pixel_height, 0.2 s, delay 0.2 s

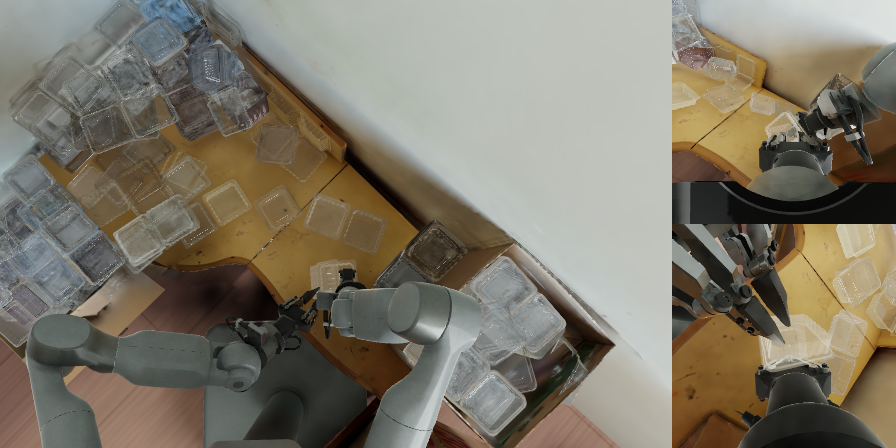R 31 1469 71, -4 96 29, -1 -29 96, 0. L -31 1363 27, 60 54 59, 80 -40 -44, 26. Camera 1479, 0 99 14, 100 0 0

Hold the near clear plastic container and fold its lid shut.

R347278021497501497500 L328292111515518511500
